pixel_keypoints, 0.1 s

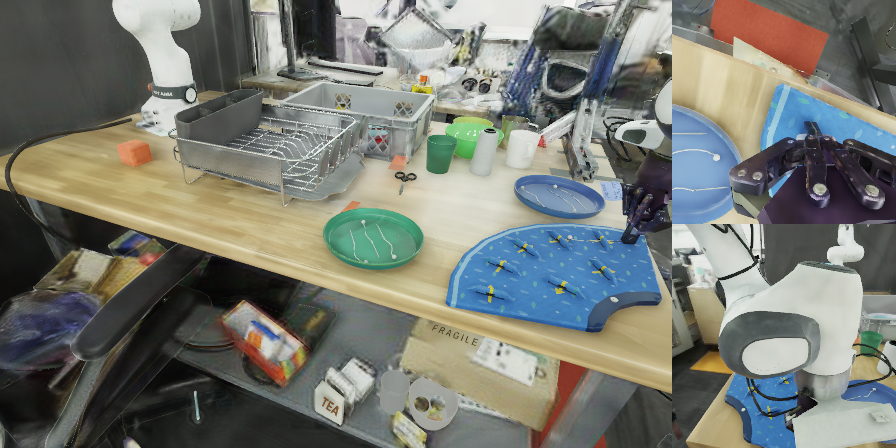R 547 24 704, -2 84 55, -9 54 -83, 1. Camera 414, 2 -84 -54

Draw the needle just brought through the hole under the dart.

R830436501795519497800525503
